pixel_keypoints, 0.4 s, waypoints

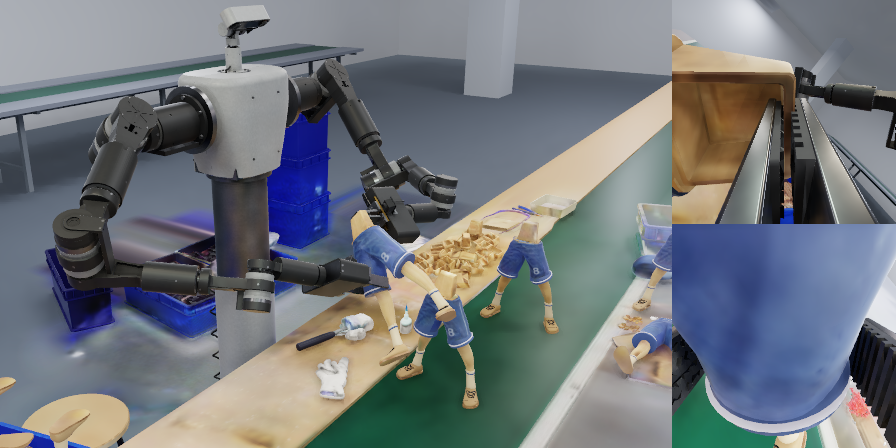R 82 136 1580, 82 19 54, 57 -30 -76, 63. L 53 -16 1624, -74 5 -67, -43 -81 41, 3. Camera 1000, 0 -94 -34

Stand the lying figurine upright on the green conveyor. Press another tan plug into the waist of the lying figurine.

R492579500531593491543587511 L560490498523489497526498499
